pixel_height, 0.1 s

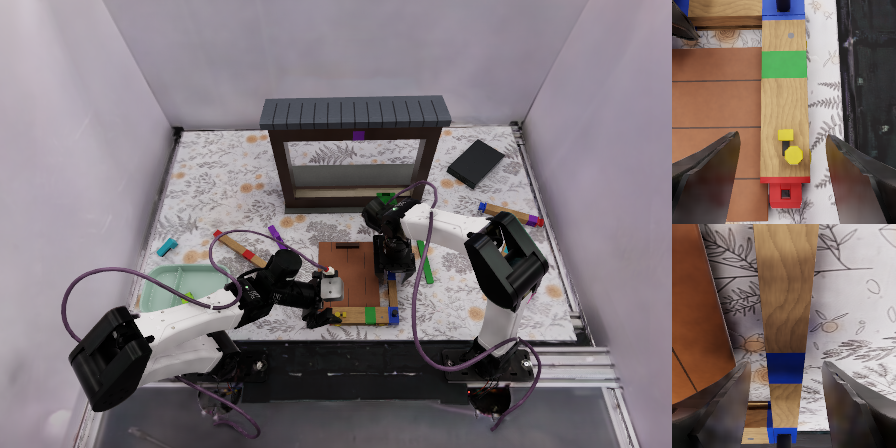R 123 925 393, 0 100 3, 100 0 0, 47. L -13 867 296, 89 46 0, -1 2 -100, 58. Camera 949, -2 86 51, 100 2 0

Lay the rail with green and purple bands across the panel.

R397271062504502502501 L337310066499498505499
